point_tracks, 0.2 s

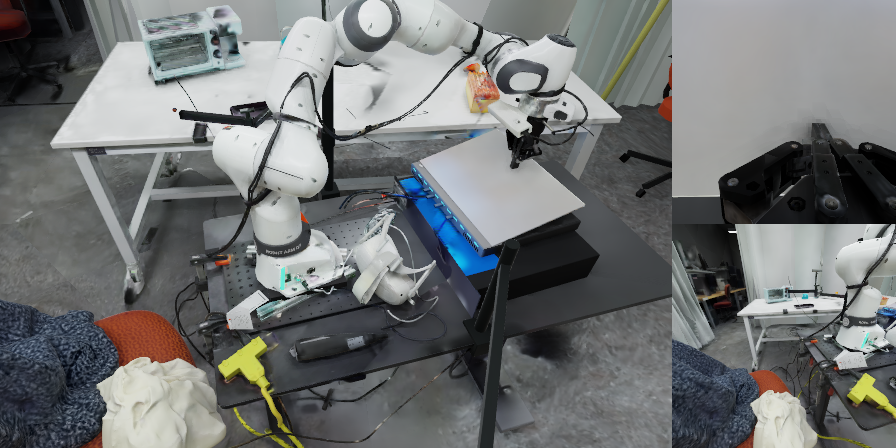R 498 -167 1246, -3 73 69, -31 -66 68, 0. Camera 888, 0 -73 -68
0: (529.3, 126.3, 1.164)
1: (517.2, 166.1, 1.239)
2: (513.0, 162.0, 1.253)

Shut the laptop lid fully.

0: (530.8, 130.0, 1.184)
1: (520.5, 169.2, 1.259)
2: (516.1, 165.3, 1.273)
